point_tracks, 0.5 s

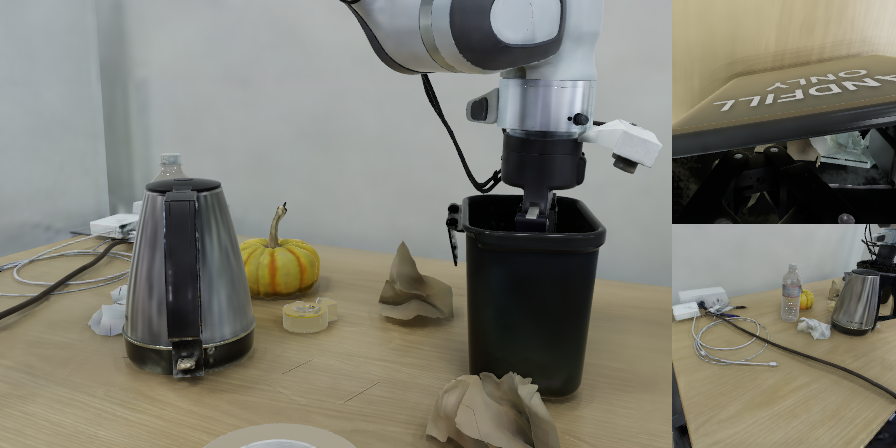R 198 73 710, 0 98 22, -35 21 -91, 64. Camera 304, 0 -98 -22
0: (539.1, 178.8, 0.683)
1: (535.5, 284.4, 0.748)
2: (527.4, 309.2, 0.671)

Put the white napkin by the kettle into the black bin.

0: (540.1, 175.7, 0.684)
1: (536.4, 281.8, 0.748)
2: (528.4, 306.0, 0.671)
